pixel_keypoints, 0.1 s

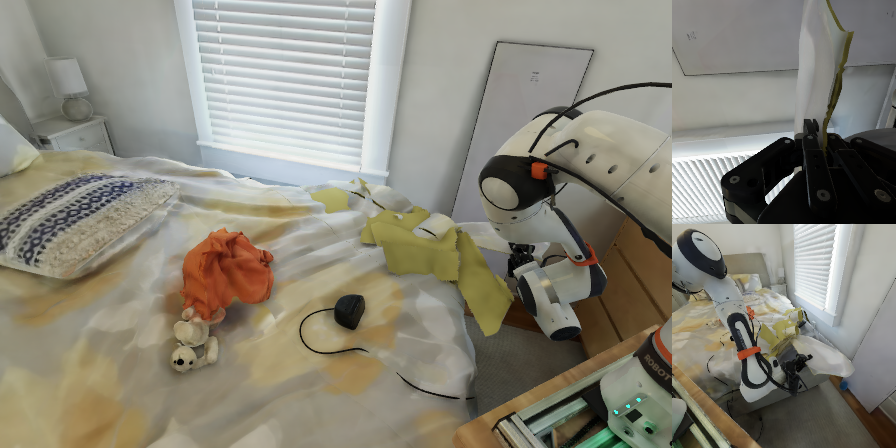R 562 73 1121, 5 -55 83, -14 82 55, 5. Camera 712, 4 -83 -56

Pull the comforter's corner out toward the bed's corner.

R689571507676530507672535503
